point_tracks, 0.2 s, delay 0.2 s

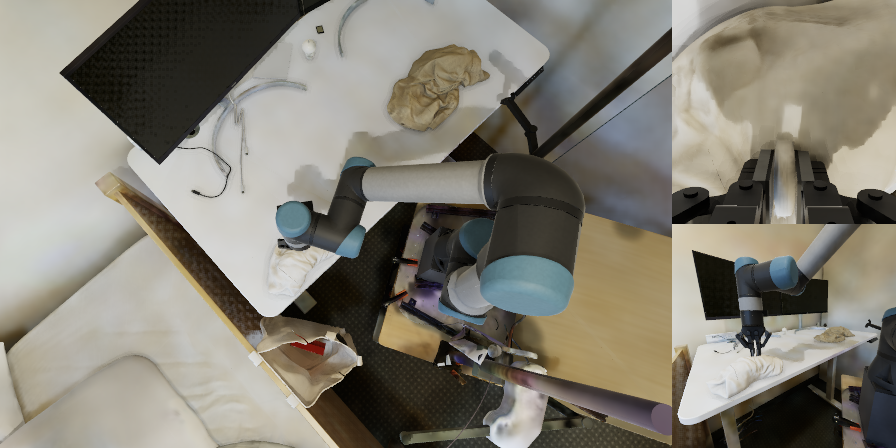R -93 62 1074, 0 26 97, 99 -15 4, 10. Camera 1138, 0 -25 -97
0: (299.6, 236.1, 0.958)
1: (298.3, 246.6, 1.073)
2: (308.6, 245.0, 1.074)

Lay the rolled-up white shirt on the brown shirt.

0: (299.4, 235.4, 0.950)
1: (299.7, 245.7, 1.065)
2: (306.8, 244.7, 1.066)
